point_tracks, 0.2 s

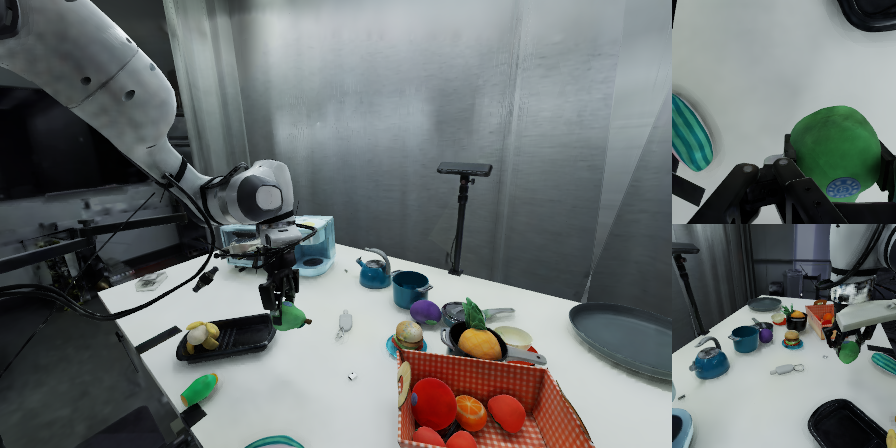R -119 211 629, 7 99 8, 32 -10 94, 53. Camera 515, -7 -96 -29
0: (279.5, 264.4, 0.619)
1: (275.8, 322.7, 0.594)
2: (291.7, 309.4, 0.663)

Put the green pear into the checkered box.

0: (289.6, 265.0, 0.595)
1: (287.8, 321.2, 0.592)
2: (296.5, 315.1, 0.622)
